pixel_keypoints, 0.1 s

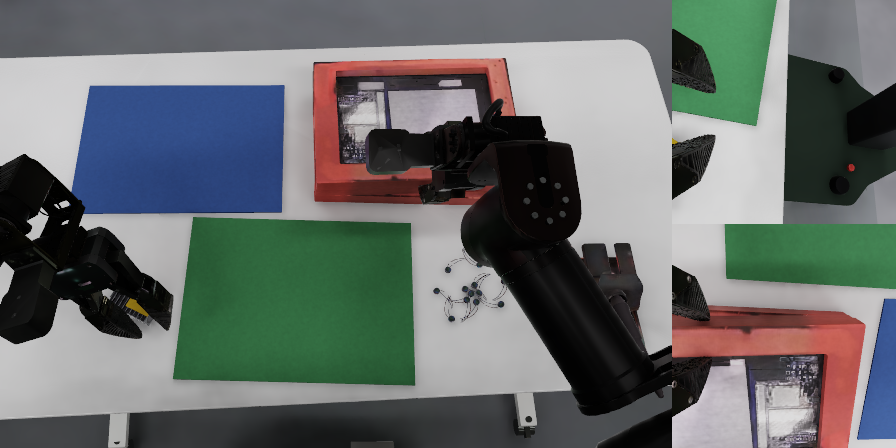R 128 -75 887, -17 5 98, -3 -100 4, 35. L -242 136 795, 36 64 67, -93 28 23, 40. Camera 859, 2 -39 -92

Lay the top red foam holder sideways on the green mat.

R620407477589437480588417478 L260575500299662499336647501
